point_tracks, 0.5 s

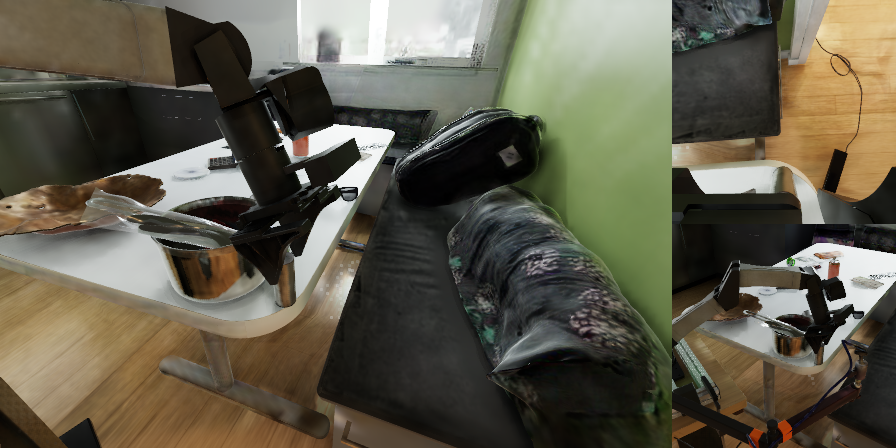R -73 53 380, 36 88 31, -34 44 -83, 65. Camera 315, 4 -87 -50
0: (243.2, 182.6, 0.343)
1: (297.8, 246.6, 0.416)
2: (266.8, 281.0, 0.345)

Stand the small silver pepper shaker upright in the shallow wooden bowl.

0: (245.7, 187.8, 0.348)
1: (297.9, 249.9, 0.423)
2: (268.5, 284.9, 0.351)
